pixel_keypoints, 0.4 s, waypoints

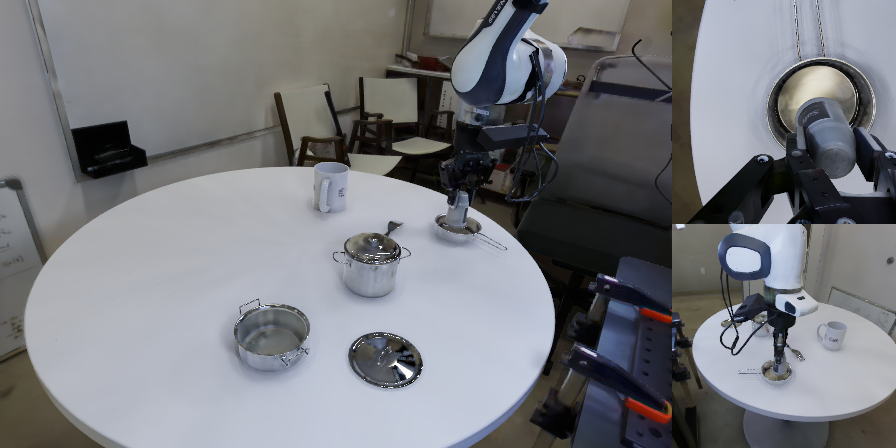R 260 -48 849, -5 89 46, -90 15 -40, 38. Camera 414, 5 -88 -46

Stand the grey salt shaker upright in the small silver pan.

R633396514625477504618479522
